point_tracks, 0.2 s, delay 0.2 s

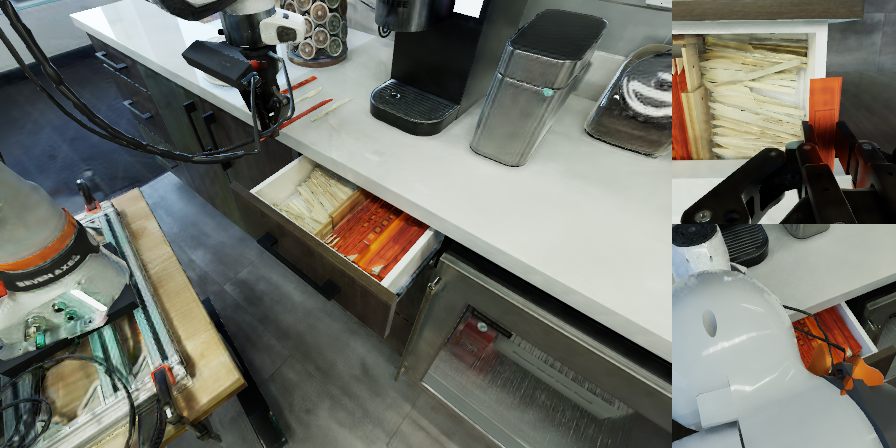R -134 -192 669, 2 67 75, -74 -49 46, 20. Camera 451, -2 -65 -76
0: (258.3, 70.1, 0.580)
1: (276.5, 133.4, 0.660)
2: (263.9, 126.5, 0.678)

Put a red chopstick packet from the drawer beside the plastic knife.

0: (274.5, 53.4, 0.641)
1: (285.5, 111.5, 0.727)
2: (279.6, 108.3, 0.736)
